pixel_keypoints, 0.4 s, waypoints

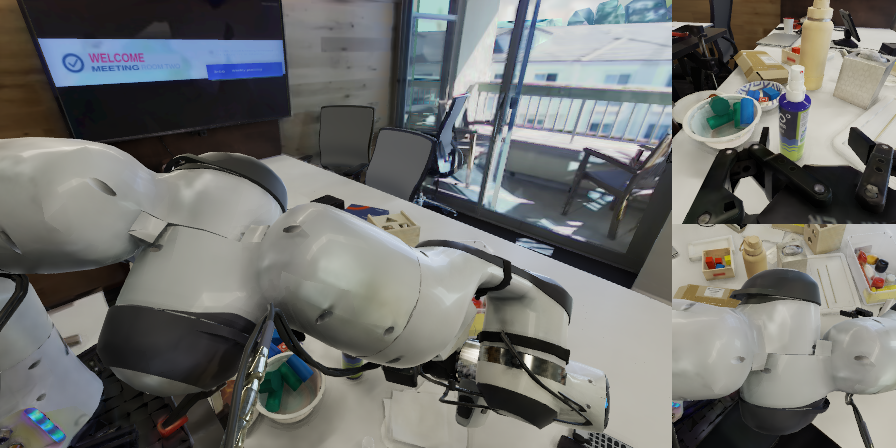R 99 237 655, -70 3 71, 66 -37 66, 88. Camera 655, -2 -89 -46

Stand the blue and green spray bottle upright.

R603699497533700500561655494
